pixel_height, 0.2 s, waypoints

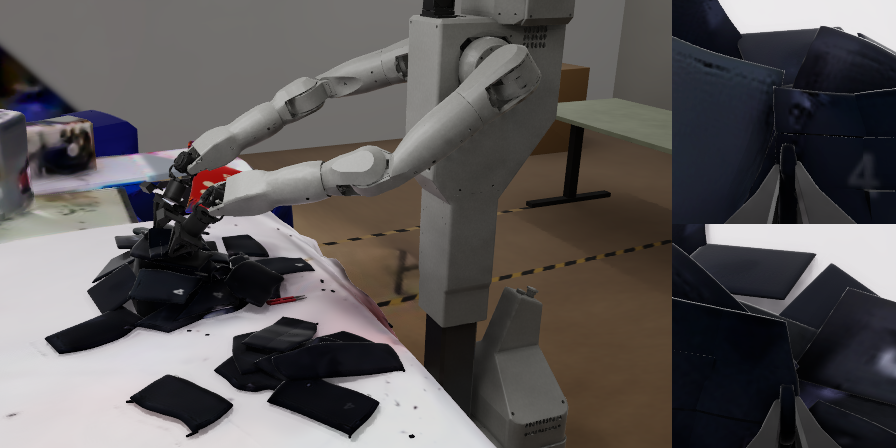R -543 759 2067, -41 80 -44, -64 8 76, 9. L -458 765 1865, -65 75 8, -24 -30 92, 9. Base. Camera 935, 0 34 94, 100 0 0

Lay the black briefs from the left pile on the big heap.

R157227169501500499491 L171254166500500500491 B500500500
